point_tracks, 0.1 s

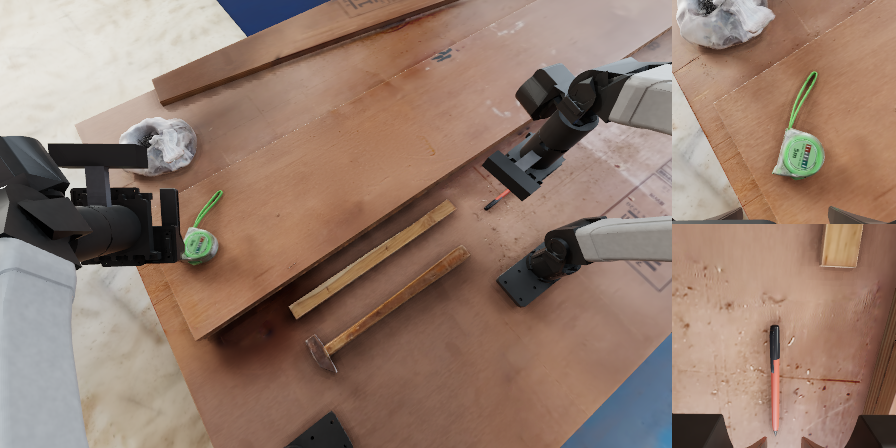R 401 -114 618, 2 38 93, -60 -74 31, 28. L -283 41 454, -11 -8 99, 99 -2 11, 74. Camera 584, 0 -38 -93
0: (563.1, 133.3, 0.507)
1: (532.7, 178.6, 0.610)
2: (514.5, 163.2, 0.626)
10: (102.9, 268.2, 0.335)
11: (187.0, 249.3, 0.459)
12: (123.7, 251.1, 0.449)

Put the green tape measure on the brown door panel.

0: (585.8, 109.6, 0.465)
1: (546.2, 160.2, 0.572)
2: (526.4, 142.9, 0.584)
10: (121.3, 251.9, 0.375)
11: (196.9, 253.7, 0.496)
12: (143.0, 239.0, 0.492)
